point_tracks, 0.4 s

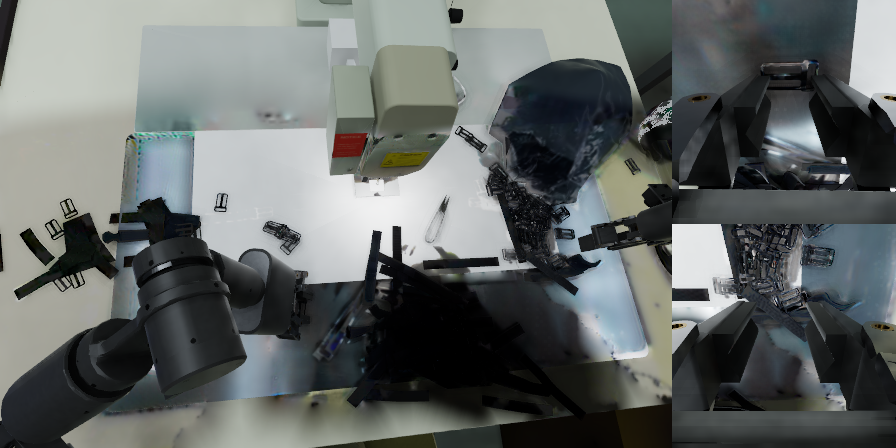R 413 29 567, -10 26 96, 99 -3 11, 33. L -55 138 606, 22 31 93, 10 -95 29, 26. Camera 640, 9 -29 -95
0: (680.4, 222.2, 0.452)
1: (587.0, 243.1, 0.564)
2: (618.0, 241.8, 0.570)
10: (276.0, 298.3, 0.495)
11: (304.6, 293.1, 0.613)
12: (301.1, 321.5, 0.599)

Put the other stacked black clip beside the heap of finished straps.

0: (682.1, 221.2, 0.450)
1: (587.4, 242.1, 0.563)
2: (619.6, 240.8, 0.569)
10: (275.6, 298.4, 0.495)
11: (304.1, 294.3, 0.612)
12: (300.9, 320.4, 0.599)
